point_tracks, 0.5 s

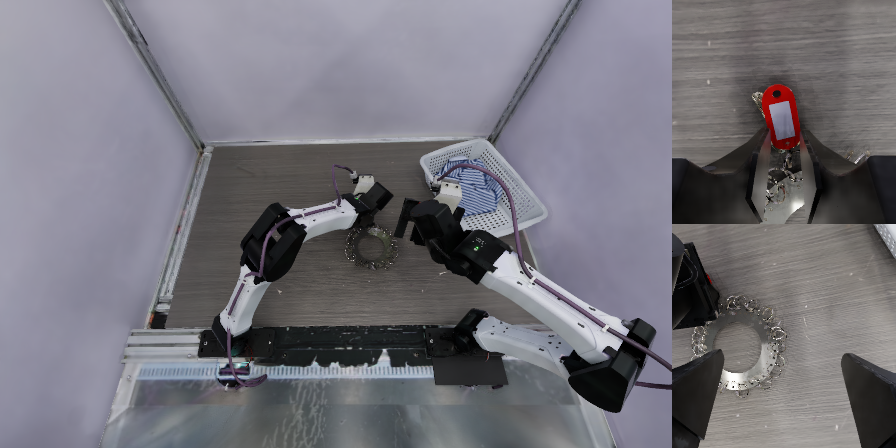R 212 3 753, 4 -43 90, 99 17 4, 89. L 75 -17 967, 2 -17 99, 100 1 -1, 23. Camera 856, -3 -49 -87
0: (430.2, 248.6, 0.644)
1: (397.9, 221.5, 0.751)
2: (439.1, 228.5, 0.754)
10: (361.3, 225.2, 0.849)
11: (365.3, 218.9, 0.967)
12: (352.3, 218.7, 0.967)

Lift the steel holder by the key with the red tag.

0: (429.6, 248.5, 0.645)
1: (403.0, 224.1, 0.753)
2: (428.6, 227.3, 0.757)
10: (351.1, 238.6, 0.807)
11: (361.0, 217.4, 0.905)
12: (354.7, 216.3, 0.908)
